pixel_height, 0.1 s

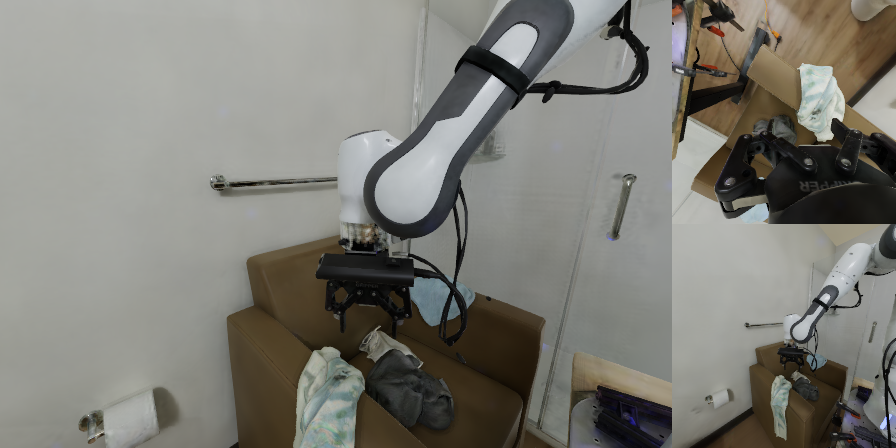R 60 300 435, 5 100 2, -97 4 23, 88. Camera 400, 0 21 98, 100 0 0

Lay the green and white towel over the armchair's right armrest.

R347350055499523505500
